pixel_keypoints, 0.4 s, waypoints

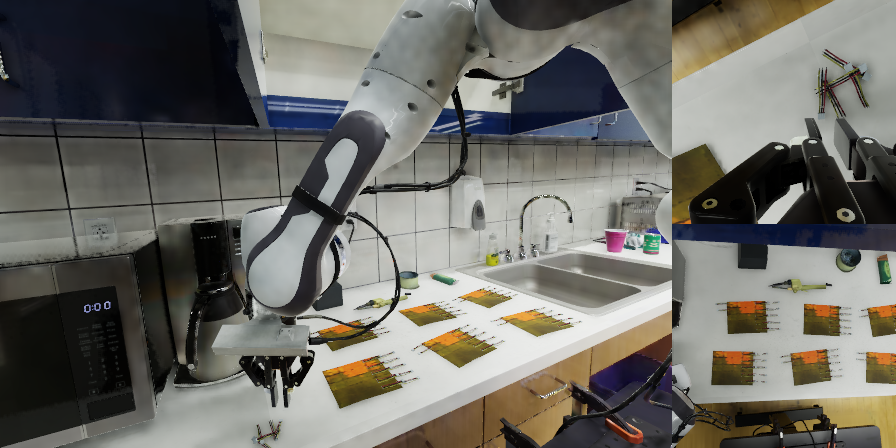R -100 315 492, 4 99 14, -100 3 6, 18. Camera 424, -5 -99 -13

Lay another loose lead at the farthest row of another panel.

R438670499453763496435763495
